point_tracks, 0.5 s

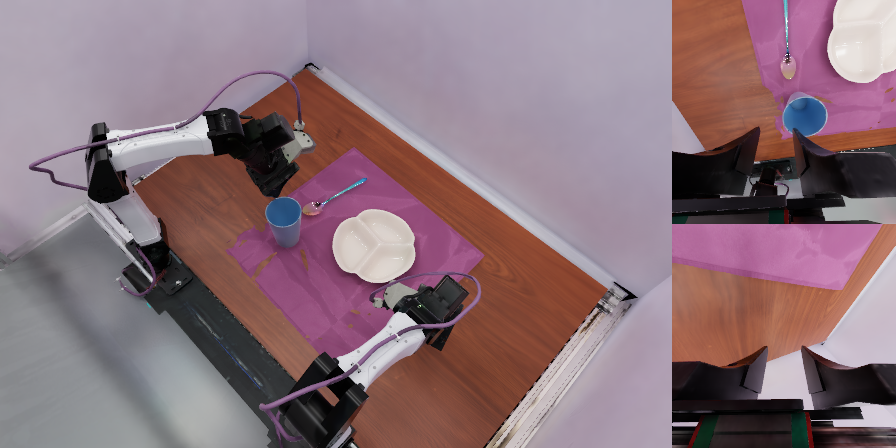R 244 214 1136, 26 10 96, 44 -90 -3, 52. L -151 -96 1226, 32 21 92, 52 77 -36, 48. Camera 1192, 0 -51 -86
0: (444.5, 327.2, 1.021)
1: (440.2, 336.7, 1.137)
2: (454.9, 307.3, 1.135)
10: (247.6, 167.6, 1.115)
11: (279.1, 194.3, 1.214)
12: (265.2, 172.9, 1.238)

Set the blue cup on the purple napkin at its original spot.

0: (444.5, 327.3, 1.021)
1: (440.1, 336.8, 1.137)
2: (454.9, 307.2, 1.135)
10: (235.7, 146.6, 1.144)
11: (266.4, 170.5, 1.248)
12: (247.9, 152.9, 1.268)
